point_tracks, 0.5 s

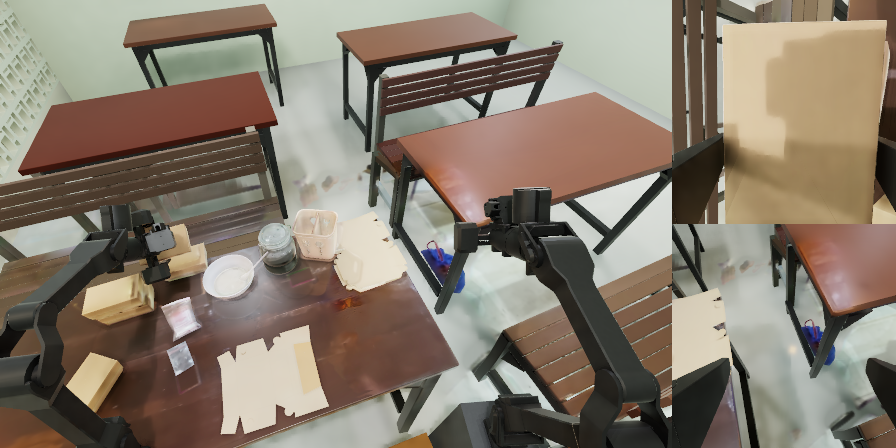R 338 16 749, -2 -14 99, 100 -4 1, 86. L -480 57 906, 2 -2 100, 30 95 1, 82. Camera 854, -3 -67 -75
0: (513.3, 240.9, 0.630)
1: (461.2, 232.1, 0.748)
2: (507.4, 230.0, 0.749)
10: (134.6, 248.8, 0.786)
11: (167.7, 262.4, 0.907)
12: (156.3, 227.2, 0.905)

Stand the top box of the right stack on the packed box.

0: (513.3, 241.0, 0.630)
1: (461.2, 232.1, 0.748)
2: (507.4, 230.0, 0.749)
10: (132.4, 247.4, 0.777)
11: (166.0, 260.8, 0.898)
12: (154.8, 226.1, 0.897)
